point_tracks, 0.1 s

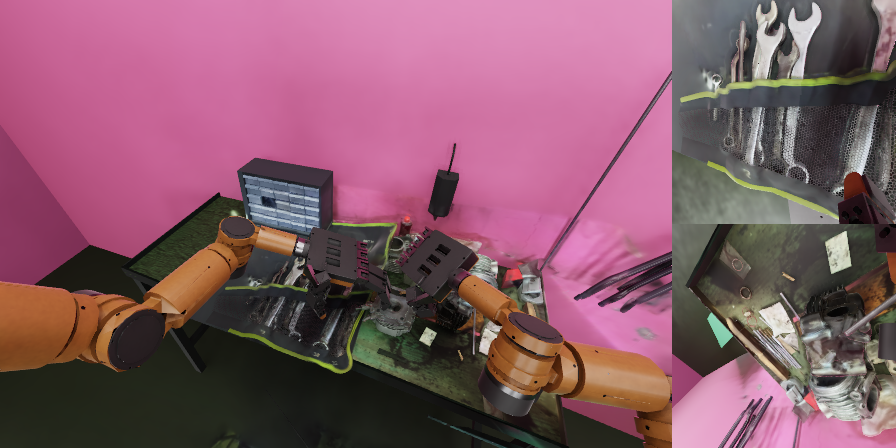R 243 167 748, 44 67 60, -12 71 -70, 4, tips -98 -85 137, -83 -94 137, -48 -93 125, -37 -90 43, -19 -109 35. L 6 202 744, -22 84 50, 78 -16 60, 131, tips -95 54 163, -166 191 126, -142 213 120, -37 90 43, -18 109 35. Base. Camera 734, -1 -77 -64
0: (417.5, 261.3, 0.677)
1: (429.8, 284.9, 0.757)
2: (430.8, 292.8, 0.740)
3: (-0.098, -0.085, 0.137)
4: (-0.083, -0.094, 0.137)
5: (-0.048, -0.093, 0.125)
6: (-0.037, -0.090, 0.043)
7: (-0.019, -0.109, 0.035)
10: (349.5, 267.3, 0.684)
11: (359.9, 294.2, 0.789)
12: (313.8, 313.2, 0.698)
13: (-0.095, 0.054, 0.163)
14: (-0.166, 0.191, 0.126)
15: (-0.142, 0.213, 0.120)
16: (-0.037, 0.090, 0.043)
17: (-0.018, 0.109, 0.035)
base: (0.000, 0.000, 0.000)

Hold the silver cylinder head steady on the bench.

0: (417.2, 262.6, 0.680)
1: (429.5, 286.1, 0.760)
2: (430.5, 293.8, 0.743)
5: (-0.049, -0.093, 0.125)
10: (349.5, 267.3, 0.684)
11: (359.8, 294.3, 0.789)
12: (314.0, 313.2, 0.698)
15: (-0.142, 0.213, 0.121)
16: (-0.036, 0.090, 0.043)
